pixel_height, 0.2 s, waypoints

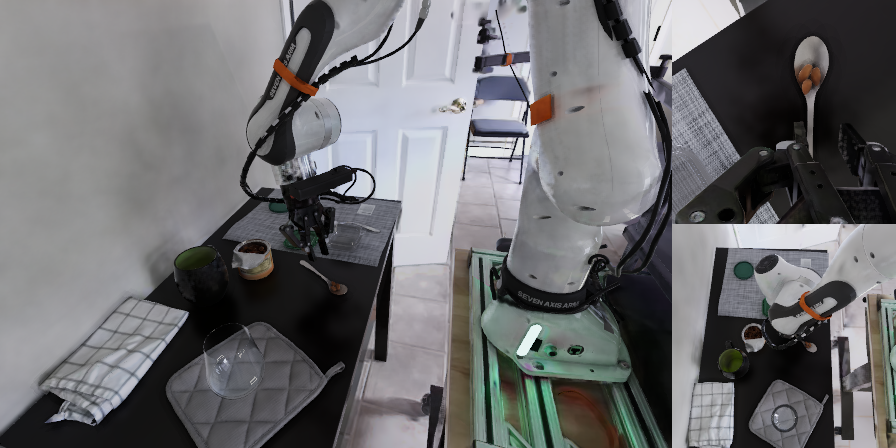R -60 468 632, 21 94 -27, -78 0 -63, 27. Camera 541, -2 53 85, 100 4 0

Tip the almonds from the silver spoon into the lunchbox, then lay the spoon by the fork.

R319259056500499500501
